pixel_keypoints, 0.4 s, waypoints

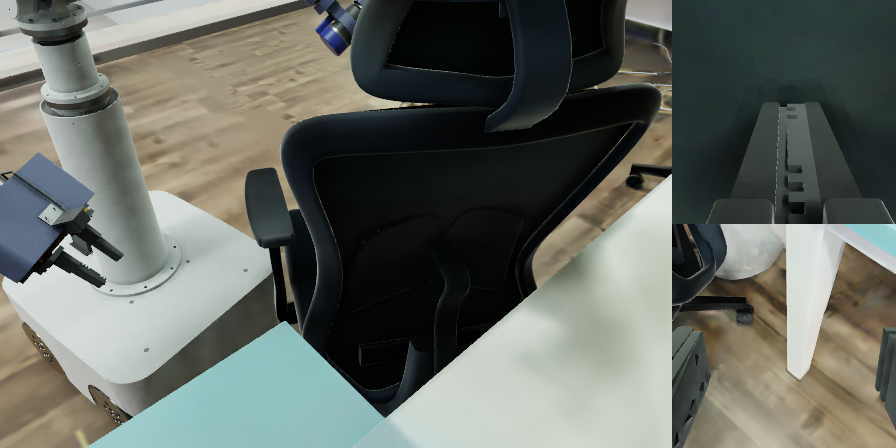R -301 54 681, 70 61 37, -15 63 -76, 41. L 338 -44 926, 27 94 -22, -95 21 -25, 0. Camera 1353, 0 -77 -64

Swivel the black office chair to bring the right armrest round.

R184476501281536504257587499 L664378488679473487689469486
